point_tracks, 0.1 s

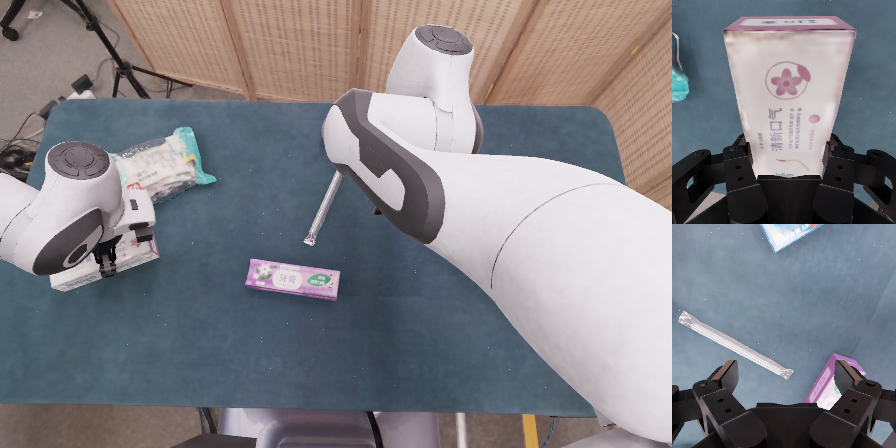R 65 -64 746, -18 45 87, 24 88 -41, 85. L -454 62 792, -36 45 82, 37 87 -32, 52. Camera 842, 0 -35 -94
0: (390.1, 149.7, 0.641)
1: (363.2, 166.3, 0.767)
2: (378.9, 213.9, 0.725)
10: (98.8, 229.0, 0.694)
11: (109.6, 272.2, 0.781)
12: (102.7, 239.5, 0.804)

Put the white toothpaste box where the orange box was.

0: (373.5, 147.2, 0.647)
1: (353.4, 160.5, 0.776)
2: (371.4, 207.8, 0.738)
10: (96.0, 224.2, 0.713)
11: (103.8, 259.2, 0.804)
12: (100.5, 245.1, 0.814)
